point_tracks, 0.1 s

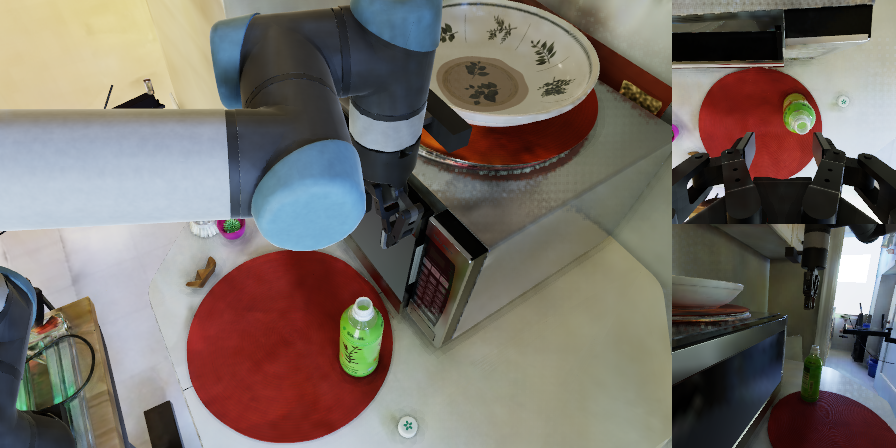R 51 -4 639, 0 62 79, 49 68 -54, 53. Camera 850, 0 -61 -79
0: (383.1, 152.0, 0.544)
1: (361.2, 202.0, 0.658)
2: (391.9, 240.8, 0.619)

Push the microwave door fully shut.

0: (397.0, 151.5, 0.550)
1: (372.2, 202.1, 0.663)
2: (404.6, 237.8, 0.627)
